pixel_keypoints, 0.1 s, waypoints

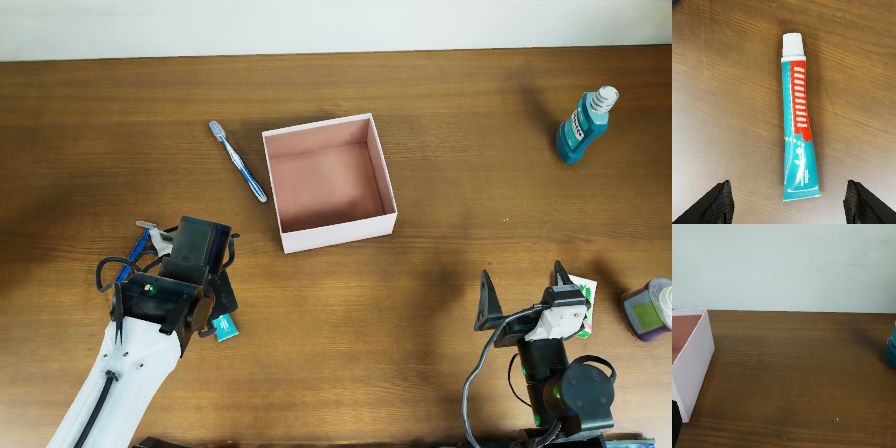R 253 69 762, -10 -89 44, 99 -9 5, 98. L -199 101 808, -17 6 98, 93 -33 18, 48. Camera 907, 1 -37 -93

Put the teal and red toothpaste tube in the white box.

L357604496387583496345610499
